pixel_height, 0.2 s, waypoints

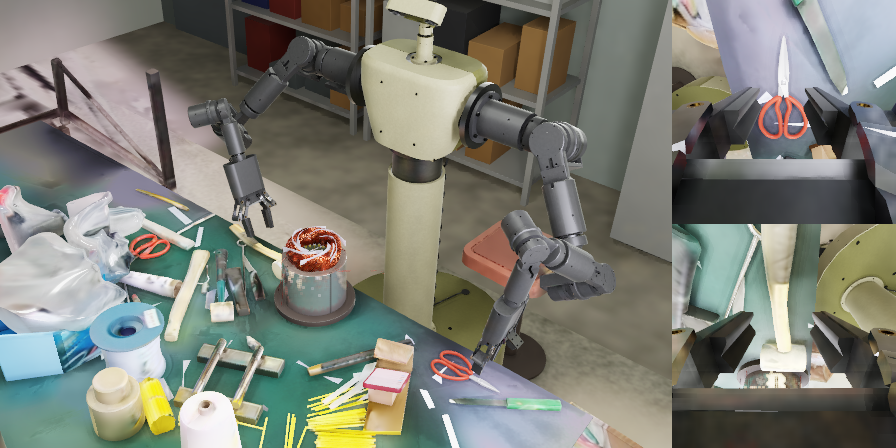R -209 1189 1713, 25 93 -29, 75 1 67, 53. L 327 1195 1212, -15 98 14, -64 1 -76, 42. Camera 1265, 0 56 83, 100 0 0

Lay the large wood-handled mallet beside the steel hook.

done
